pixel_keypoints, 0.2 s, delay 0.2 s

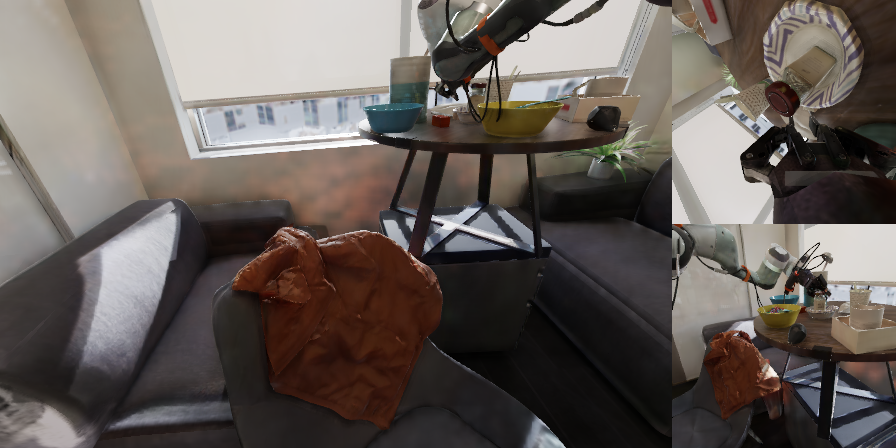R 402 -423 871, 55 25 79, -74 58 33, 30. Camera 148, -6 -88 -47

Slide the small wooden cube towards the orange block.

R614268513631295507615315513
